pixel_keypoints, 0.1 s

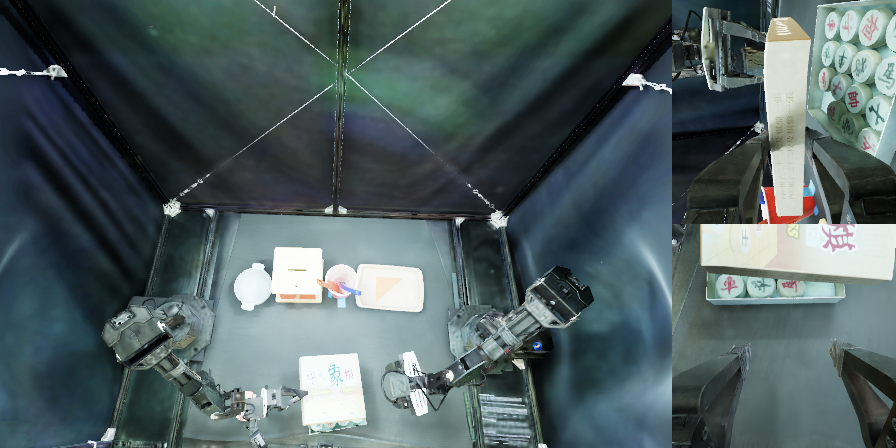R 141 448 1044, -66 37 65, -16 -92 36, 61. L -88 456 1010, 96 3 28, -25 52 82, 25. Camera 1229, 2 -44 -90

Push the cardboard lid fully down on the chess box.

R582730512553767505546716513 L422761500466756496468753505
